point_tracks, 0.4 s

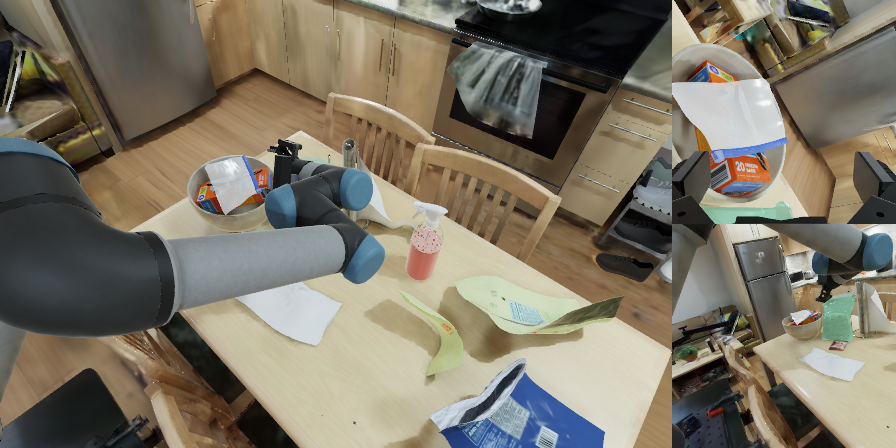R -153 -126 939, -66 -23 72, 10 -97 -21, 85. Camera 917, 0 -66 -75
0: (301.6, 177.5, 0.853)
1: (269.3, 192.3, 0.950)
2: (272.3, 147.6, 0.928)

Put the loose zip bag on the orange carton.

done
